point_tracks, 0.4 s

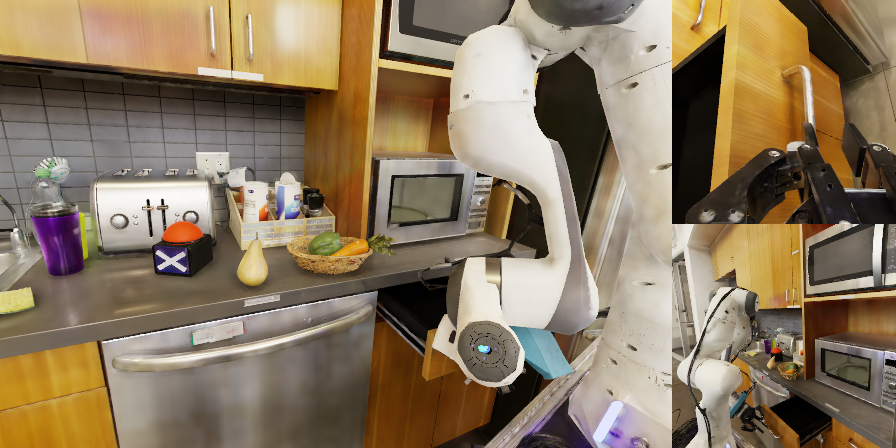R 323 278 679, 40 37 84, 26 84 -49, 26. Camera 500, 4 -96 -28
0: (490.1, 355.2, 0.579)
1: (484.7, 345.5, 0.691)
2: (495.5, 368.3, 0.668)

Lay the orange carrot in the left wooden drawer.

0: (472.5, 352.2, 0.507)
1: (466.2, 335.1, 0.625)
2: (483.7, 371.8, 0.594)
